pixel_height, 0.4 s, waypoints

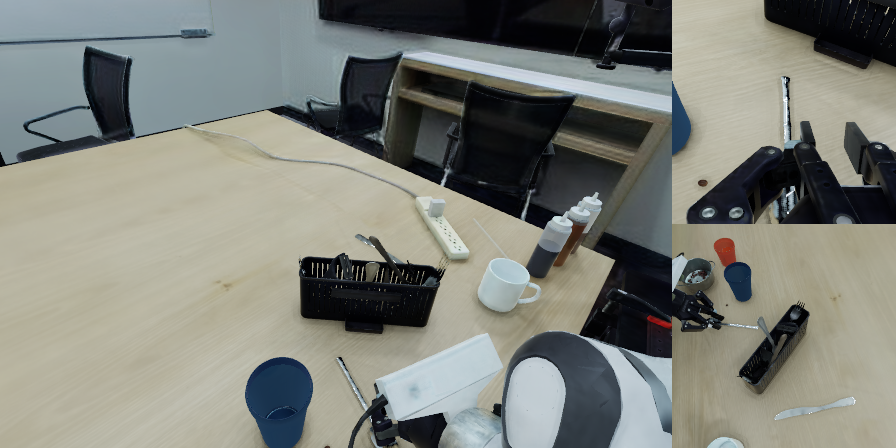R 105 481 269, -31 62 72, 91 -2 41, 29. Camera 546, 3 58 82, 100 -5 0

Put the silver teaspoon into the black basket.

R375405042508496507501
